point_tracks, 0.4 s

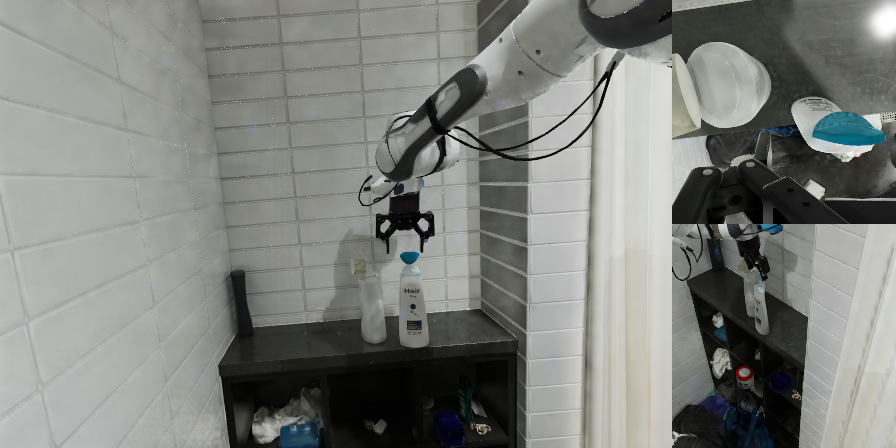R 178 71 844, 8 93 35, 99 -4 -12, 82. Camera 738, -7 -99 -13
0: (404.3, 207.3, 0.803)
1: (384.6, 251.7, 0.850)
2: (424.5, 250.6, 0.838)

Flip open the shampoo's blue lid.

0: (408.7, 196.7, 0.730)
1: (386.8, 245.0, 0.785)
2: (432.8, 242.9, 0.770)
